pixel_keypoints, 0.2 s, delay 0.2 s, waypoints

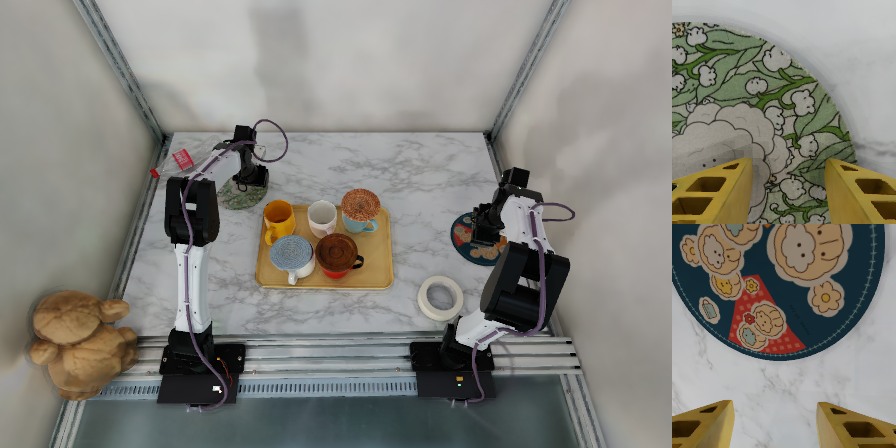R 376 19 989, -3 26 96, -18 95 -26, 41. L -256 -136 1176, 2 16 99, 99 12 -4, 35. Camera 951, 0 -52 -85

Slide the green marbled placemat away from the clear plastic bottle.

R665490499651501496647527496 L441418511459435508440430512
